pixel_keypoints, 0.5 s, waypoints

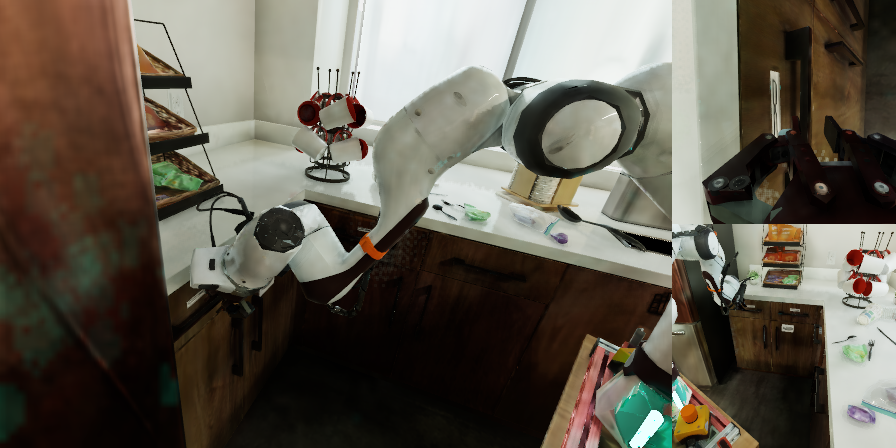R -261 169 695, -54 47 70, 69 72 4, 31. Camera 389, 12 -90 -42

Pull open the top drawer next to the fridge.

R389599542367615536381636536
